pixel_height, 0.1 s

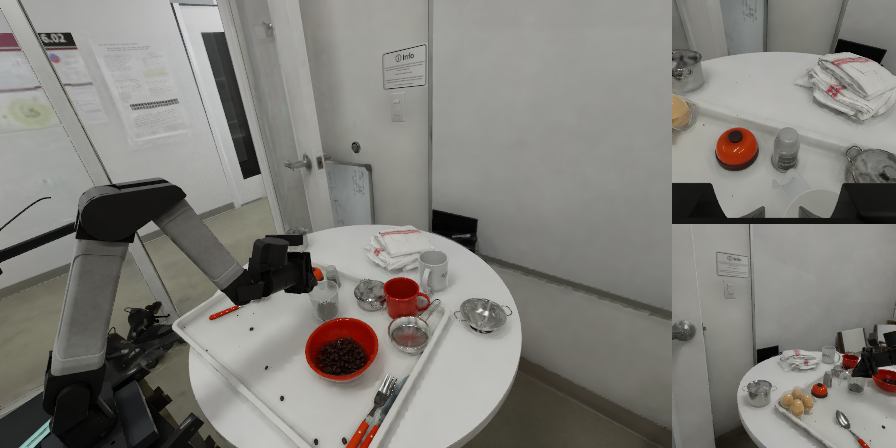R -142 473 631, 37 41 83, 92 -8 -38, 29. Camera 575, -6 44 90, 99 15 0

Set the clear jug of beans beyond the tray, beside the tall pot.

R311287088499497501499
